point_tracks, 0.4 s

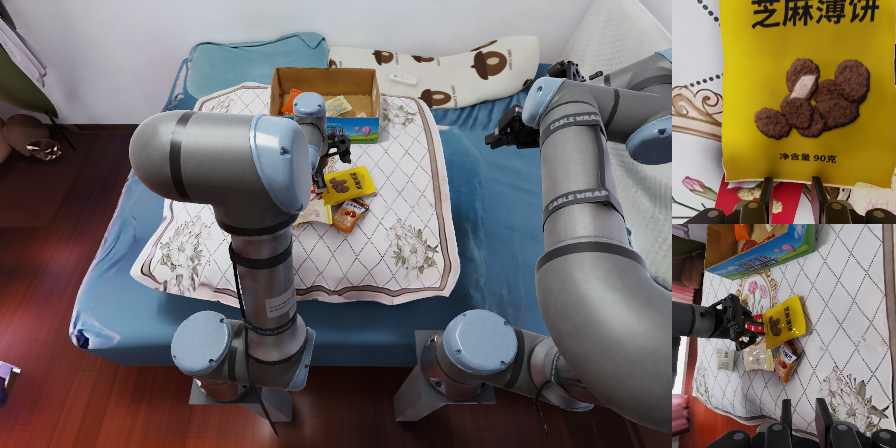R 335 -176 811, -63 20 75, 76 33 56, 20. L -54 -110 1142, 2 53 85, 25 82 -52, 29. Camera 931, -2 -53 -85
0: (553.5, 117.7, 0.721)
1: (488.5, 136.5, 0.800)
2: (498.6, 145.1, 0.822)
10: (315.2, 160.3, 1.040)
11: (320.0, 193.6, 1.129)
12: (316.2, 181.0, 1.155)

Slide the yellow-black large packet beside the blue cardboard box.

10: (328.2, 153.6, 1.047)
11: (331.9, 187.3, 1.136)
12: (327.8, 174.8, 1.161)
